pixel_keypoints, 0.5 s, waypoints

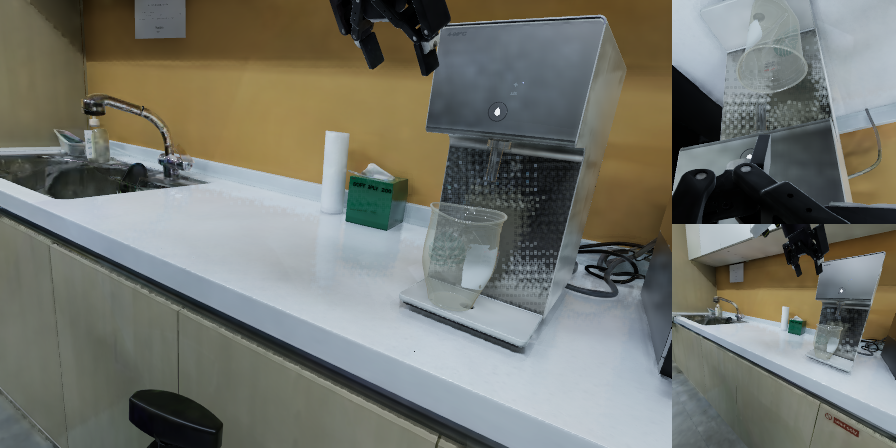R 76 -176 468, 40 67 62, -56 -36 75, 84. Camera 268, 9 -96 -27

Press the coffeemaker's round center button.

R581122416671273404592277429
